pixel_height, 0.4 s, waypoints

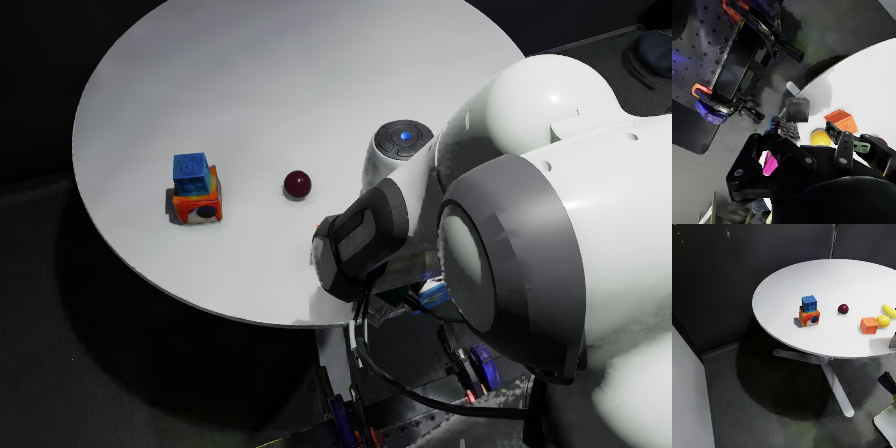R 70 903 479, -2 100 2, -81 -3 59, 81. Camera 1025, 0 84 54, 100 0 0

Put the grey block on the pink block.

R376288080498500498499
